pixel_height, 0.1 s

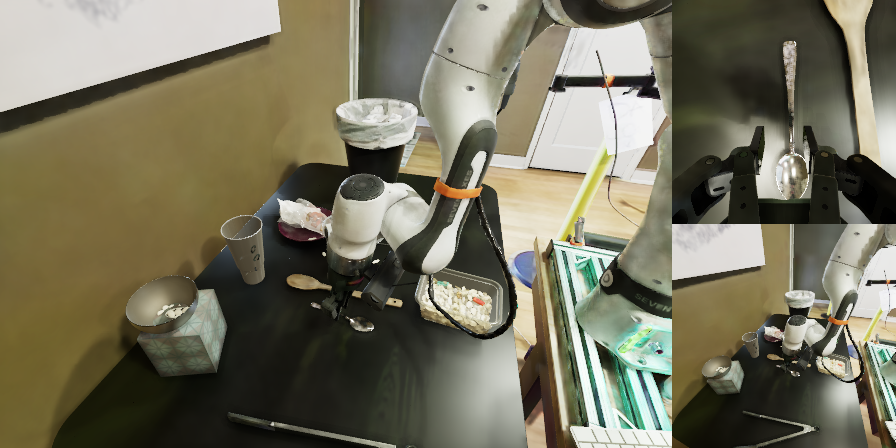R -11 600 484, -13 99 8, 52 0 85, 38. Camera 637, -2 59 80, 100 3 0

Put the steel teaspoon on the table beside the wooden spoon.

R342288104500499500520
